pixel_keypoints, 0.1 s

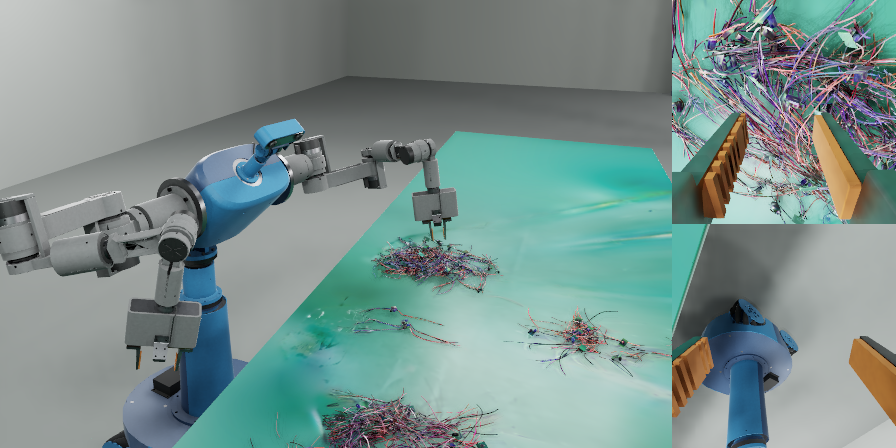R -367 287 1241, -25 84 48, -95 -11 -29, 68. L 330 39 1942, 16 93 33, -98 12 13, 32. Base. Camera 840, 0 -94 -34

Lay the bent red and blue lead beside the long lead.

R329641500 L599464504595517504611514503 B500500501
